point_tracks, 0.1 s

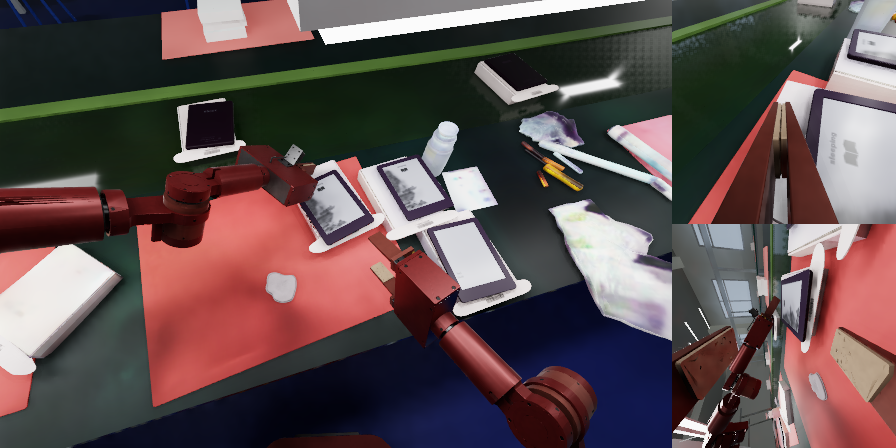R 73 54 493, -51 -58 64, 12 69 72, 74. L -59 -121 641, 53 -24 81, 75 58 -31, 0. Base. Head 0 60. Camera 560, 3 -50 -87
0: (429.8, 309.8, 0.417)
1: (378.6, 237.8, 0.460)
2: (379.5, 271.6, 0.527)
10: (270.5, 174.6, 0.544)
11: (312.5, 171.3, 0.638)
12: (306.0, 166.6, 0.644)
base: (0.000, 0.000, 0.000)
head: (0.001, 1.050)

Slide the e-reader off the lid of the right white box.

0: (429.8, 309.9, 0.417)
1: (378.6, 237.8, 0.460)
2: (379.5, 271.6, 0.527)
10: (270.1, 175.1, 0.546)
11: (311.9, 171.6, 0.641)
12: (305.3, 166.9, 0.647)
head: (0.000, 1.048)
